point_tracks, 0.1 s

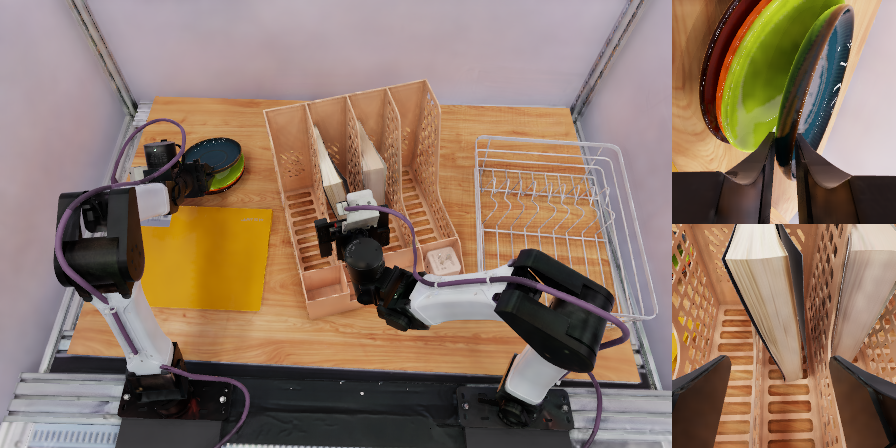R 18 -11 934, -24 -76 60, 97 -22 10, 75. L -291 -115 1112, -2 -28 96, -6 -96 -28, 11. Camera 953, -2 -52 -85
0: (362.2, 270.2, 0.861)
1: (320.8, 223.9, 0.929)
2: (369.6, 212.7, 0.938)
10: (192.8, 183.5, 0.997)
11: (205.9, 166.2, 1.108)
12: (207.7, 179.6, 1.117)

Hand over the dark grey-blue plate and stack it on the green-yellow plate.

0: (359.4, 261.0, 0.869)
1: (318.0, 215.7, 0.936)
2: (366.2, 204.6, 0.946)
10: (195.6, 188.0, 1.005)
11: (206.9, 170.6, 1.115)
12: (208.1, 179.3, 1.122)
